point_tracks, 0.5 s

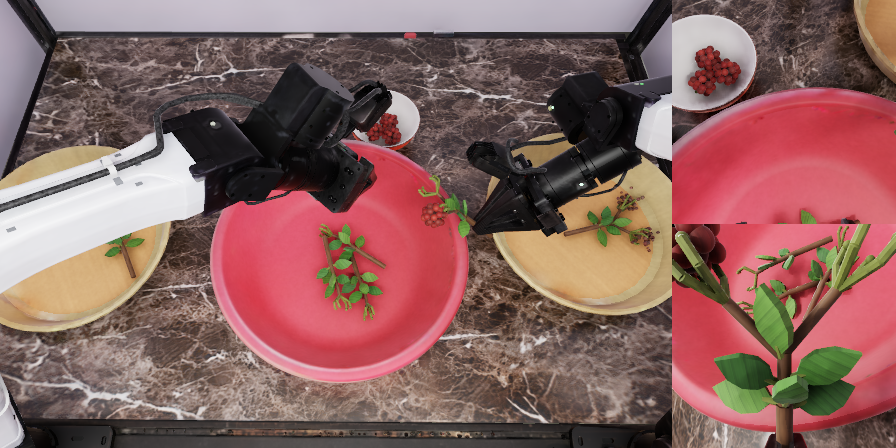R 196 1 653, -75 50 44, 1 -65 76, 6. L 26 -70 640, 52 -4 85, 69 60 -40, 44. Camera 706, -1 -44 -90
0: (568.0, 176.0, 0.600)
1: (484.4, 230.8, 0.643)
2: (480.3, 218.1, 0.663)
10: (302.7, 165.3, 0.537)
11: (373.3, 184.9, 0.627)
12: (338.5, 157.6, 0.652)

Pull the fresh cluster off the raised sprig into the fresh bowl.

0: (568.0, 176.1, 0.601)
1: (484.0, 229.4, 0.646)
2: (480.8, 219.7, 0.661)
10: (328.9, 209.1, 0.481)
11: (413.7, 234.2, 0.556)
12: (386.4, 189.8, 0.582)
